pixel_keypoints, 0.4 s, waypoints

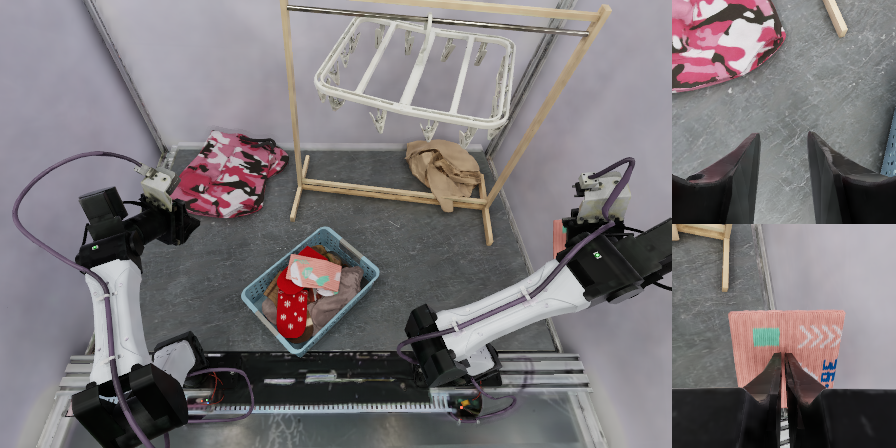R 443 23 653, 28 -46 84, 93 -8 -35, 2. L -330 -12 798, 37 -41 83, 91 35 -23, 32. Camera 891, 2 -57 -82

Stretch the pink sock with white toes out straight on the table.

R758577513729521511739521515 L311528500363497501346487499
